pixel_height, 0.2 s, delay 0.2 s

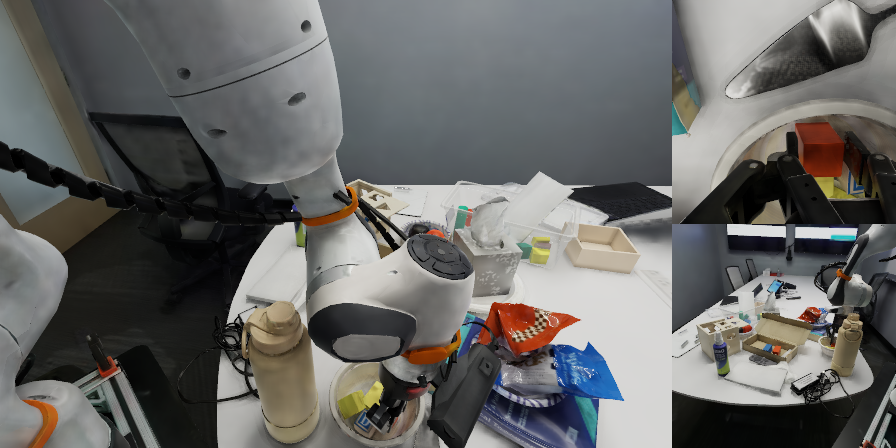R 75 547 289, -7 100 6, -66 0 -75, 38. Camera 587, -2 53 85, 100 3 0

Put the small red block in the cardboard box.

R392414043500500500462
